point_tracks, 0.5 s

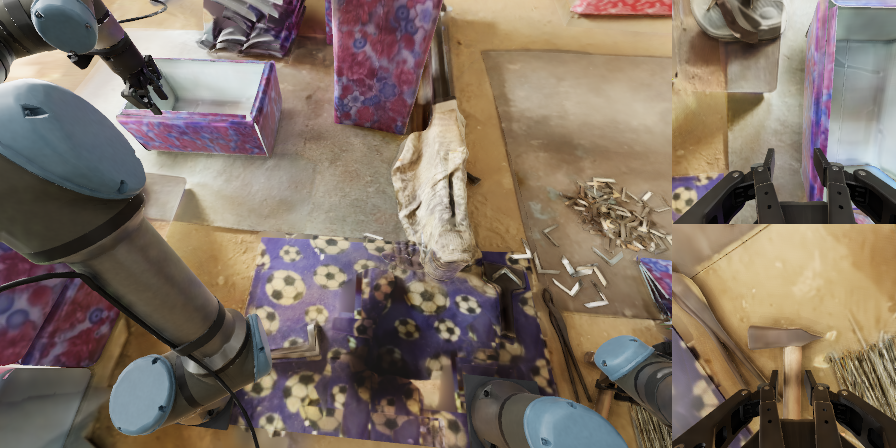R 643 390 642, 4 46 89, 81 50 -29, 36. L -475 -324 738, 3 39 92, 6 -92 38, 50. Camera 802, -4 -45 -89
0: (663.1, 395.4, 0.535)
1: (597.5, 382.2, 0.650)
2: (624.0, 398.5, 0.633)
10: (126.8, 62.5, 0.627)
11: (163.7, 94.3, 0.751)
12: (155.7, 113.8, 0.724)

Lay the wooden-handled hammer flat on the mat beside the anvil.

0: (659.7, 395.2, 0.541)
1: (603.5, 387.3, 0.650)
2: (612.9, 393.1, 0.644)
10: (126.9, 62.6, 0.627)
11: (163.7, 94.3, 0.751)
12: (155.7, 113.9, 0.724)
